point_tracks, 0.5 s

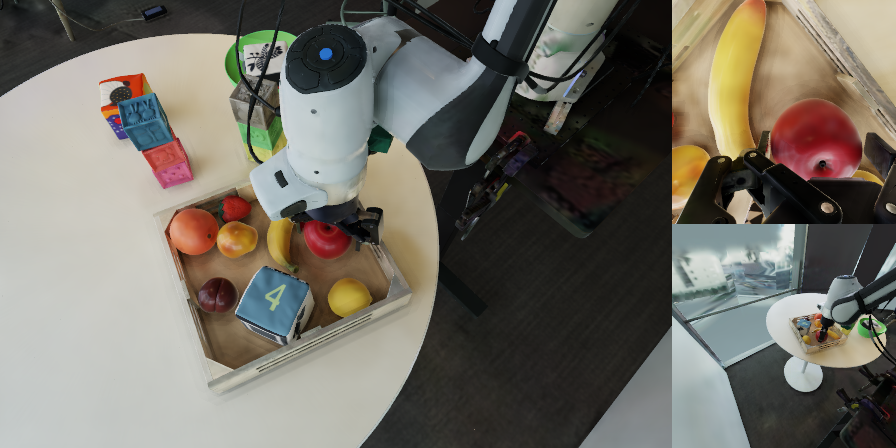R -9 20 671, 0 46 89, 95 29 -14, 88. Camera 648, 0 -45 -89
0: (329.5, 196.9, 0.564)
1: (297.1, 226.8, 0.679)
2: (364.1, 247.4, 0.663)

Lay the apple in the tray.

0: (327.9, 171.6, 0.512)
1: (293.3, 208.9, 0.626)
2: (365.8, 230.6, 0.611)
